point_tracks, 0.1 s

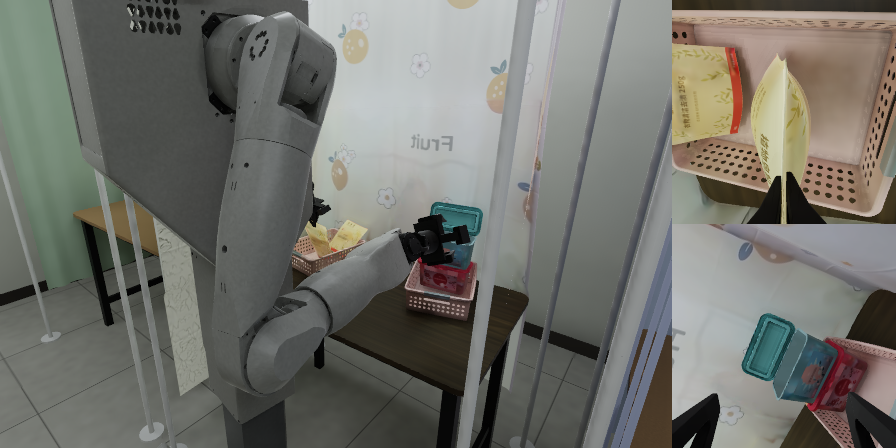R 291 34 1065, 69 -11 72, 22 97 -6, 78. L -85 1 1577, 20 85 49, -71 47 -52, 3. Base. Head 0 62. Camera 723, 0 -94 -34
0: (421.9, 243.5, 0.979)
1: (442.0, 218.7, 1.068)
2: (450.8, 255.1, 1.062)
10: (306.8, 197.2, 1.518)
11: (311.9, 225.6, 1.571)
12: (316.3, 222.8, 1.583)
base: (0.000, 0.000, 0.000)
head: (0.000, 1.079)

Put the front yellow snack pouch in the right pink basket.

0: (421.9, 243.4, 0.979)
1: (442.1, 218.8, 1.068)
2: (450.8, 255.1, 1.062)
10: (306.6, 188.3, 1.509)
11: (312.0, 216.9, 1.563)
12: (315.8, 214.5, 1.574)
